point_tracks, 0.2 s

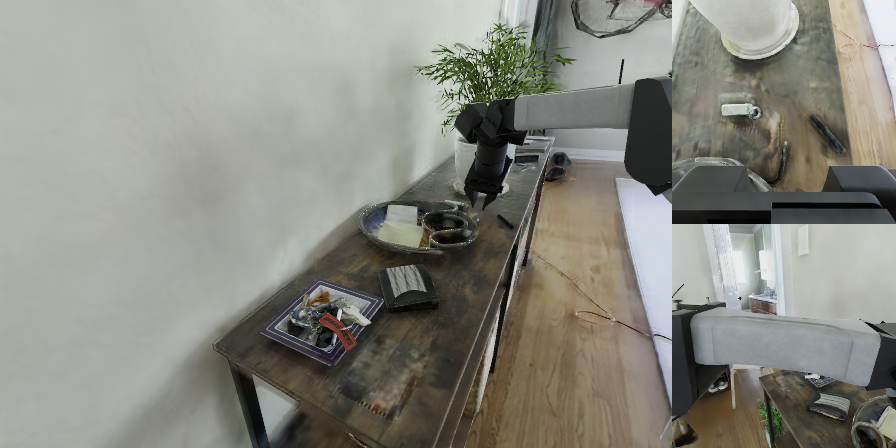R 344 -46 796, 30 45 84, 82 33 -47, 21. Camera 393, -7 -90 -43
0: (482.4, 176.6, 0.695)
1: (470.3, 202.4, 0.805)
2: (487.6, 207.6, 0.786)

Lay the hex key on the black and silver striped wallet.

0: (481.6, 177.4, 0.696)
1: (470.0, 203.2, 0.807)
2: (487.0, 208.3, 0.788)
